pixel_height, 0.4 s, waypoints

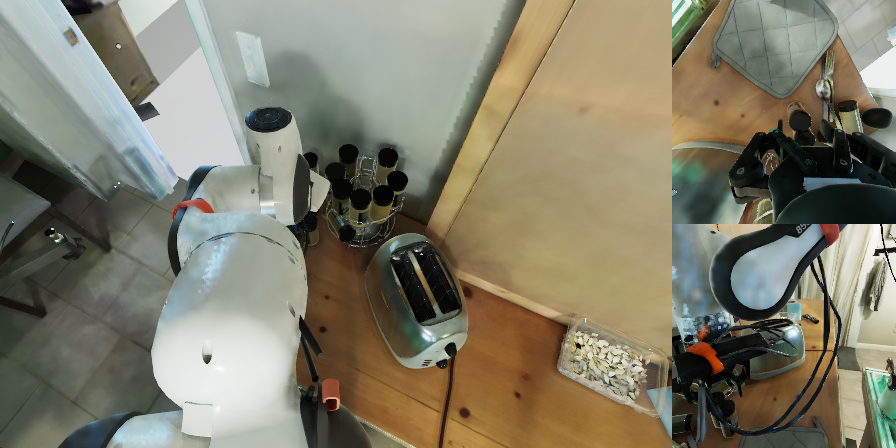R -103 739 397, 0 100 1, -39 -1 92, 67. Camera 853, 0 88 48, 100 0 0

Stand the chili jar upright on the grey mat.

R293231098500501500501
